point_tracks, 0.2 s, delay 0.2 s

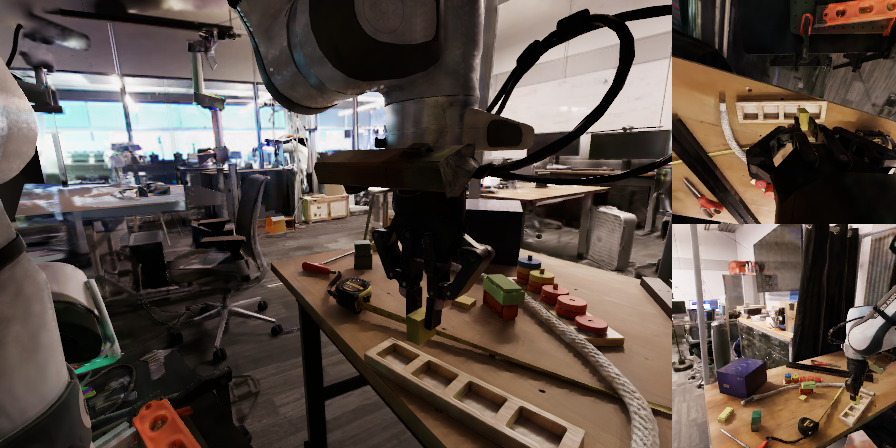R 96 96 363, 2 98 20, -66 -14 74, 15. Camera 258, -3 -98 -21
0: (428.7, 203.0, 0.339)
1: (438.7, 317.8, 0.350)
2: (410.8, 306.9, 0.376)

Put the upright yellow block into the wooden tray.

0: (438.2, 230.2, 0.335)
1: (444.1, 341.7, 0.353)
2: (427.5, 334.7, 0.368)
